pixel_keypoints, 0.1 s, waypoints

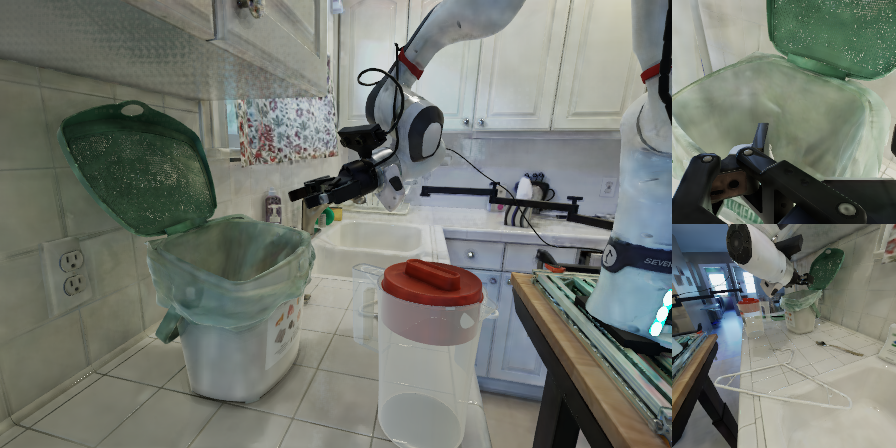R -76 -45 621, -87 34 -36, -44 -20 87, 89. Camera 370, 1 -97 -22

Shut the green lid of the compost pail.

R476448576436462557415455538
